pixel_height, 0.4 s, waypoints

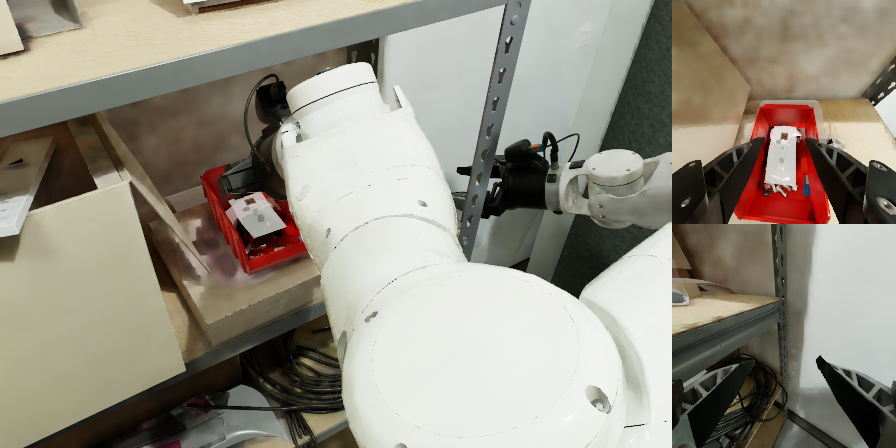R 217 647 802, -82 33 46, 49 2 87, 78. L -93 455 576, -40 68 61, 85 2 53, 52. Camera 599, 0 68 74, 100 0 0

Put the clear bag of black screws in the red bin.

L328158131521479520487
